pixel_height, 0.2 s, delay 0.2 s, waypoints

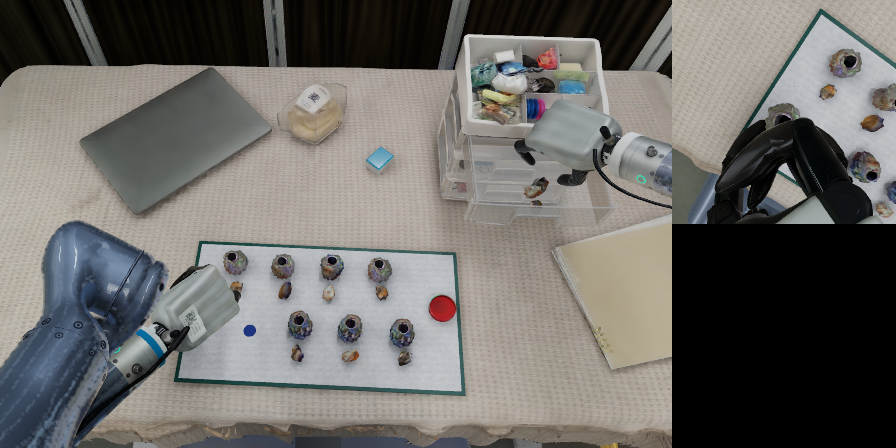R 323 690 480, -2 100 -3, -77 1 64, 39, tips -17 94 117, -31 129 135, -30 80 81, -46 82 72, -61 84 62. L -187 782 302, -16 97 20, 85 3 52, 34, tips 22 97 113, 42 129 131, 35 83 75, 52 79 71, 66 78 58. Camera 871, 1 87 49, 100 -1 0

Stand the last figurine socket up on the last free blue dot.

R548170180500500500506t500501499i500499500r500500500 L225311080524558507466t500500501m500500500
